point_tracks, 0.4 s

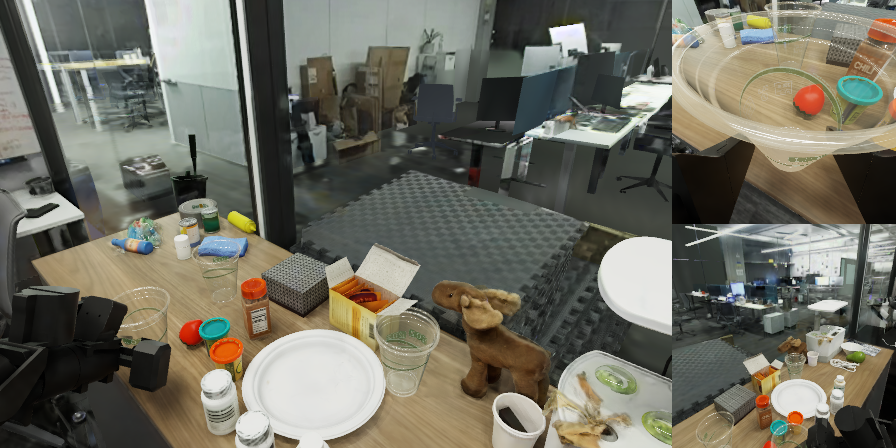R -306 192 643, 25 7 97, 96 11 -25, 62. Camera 510, -1 -90 -44
0: (78.4, 365.0, 0.527)
1: (122.0, 340.4, 0.654)
2: (165.5, 350.1, 0.633)

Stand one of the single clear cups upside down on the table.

0: (75.0, 328.4, 0.531)
1: (119.7, 311.0, 0.657)
2: (162.0, 319.7, 0.636)
